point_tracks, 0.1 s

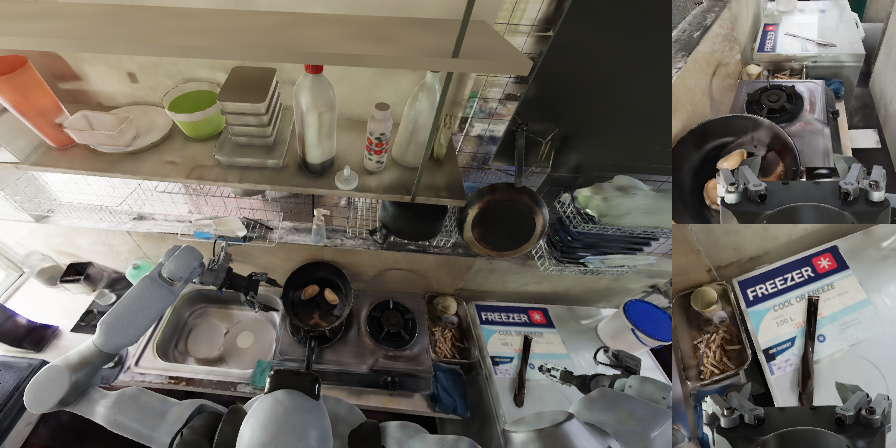R 626 433 805, 13 32 94, 91 34 -24, 90. L -177 232 880, 75 45 49, 0 73 -68, 78. Camera 1383, 2 -68 -73
0: (585.4, 384.8, 0.693)
1: (535.1, 367.0, 0.818)
2: (577.4, 385.3, 0.792)
10: (244.0, 285.2, 0.821)
11: (276.8, 313.5, 0.846)
12: (281.1, 284.6, 0.913)

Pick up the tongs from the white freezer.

0: (589.7, 387.7, 0.699)
1: (540.3, 371.5, 0.825)
2: (583.2, 391.6, 0.793)
10: (256.1, 280.1, 0.803)
11: (286.1, 310.4, 0.836)
12: (290.1, 282.6, 0.900)
